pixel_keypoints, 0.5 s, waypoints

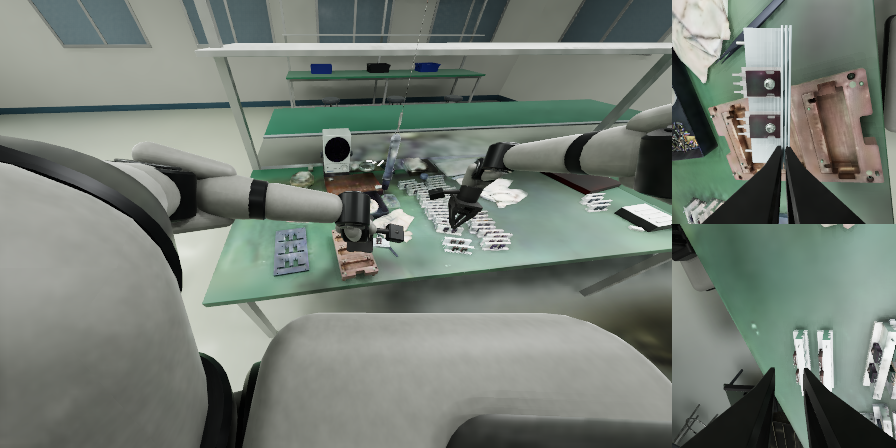R 392 0 626, -10 85 52, 28 -48 83, 20. L 81 57 575, 19 40 90, -11 92 -38, 3. Base. Camera 567, 0 -70 -72

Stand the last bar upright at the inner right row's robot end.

R624436490607493468604486486 L529505511533522522533516511 B500500500
